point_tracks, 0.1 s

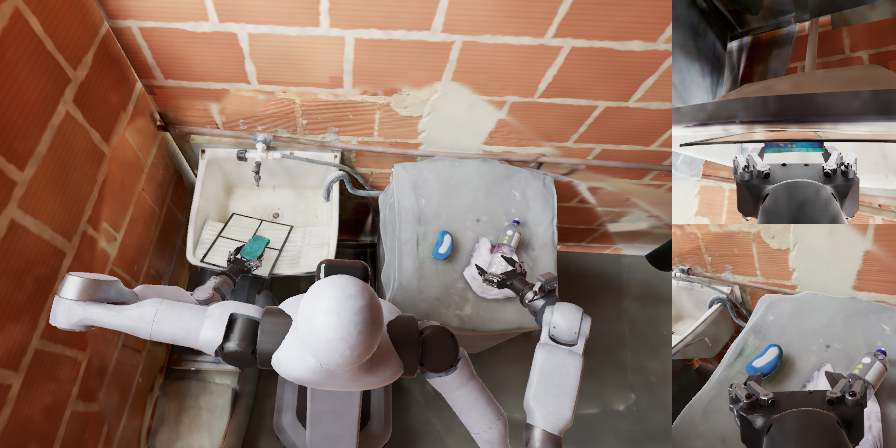R 469 112 1146, -27 -44 86, 95 -27 16, 90. L -293 88 1336, 31 -52 79, -94 -27 20, 79. Camera 1220, 1 -46 -89
0: (515.7, 282.8, 1.043)
1: (473.0, 265.8, 1.137)
2: (504.5, 255.4, 1.155)
10: (236.6, 269.3, 1.241)
11: (241.8, 244.8, 1.346)
12: (266.7, 252.5, 1.326)

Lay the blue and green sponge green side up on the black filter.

10: (236.0, 268.5, 1.234)
11: (241.1, 243.7, 1.339)
12: (266.5, 251.6, 1.319)
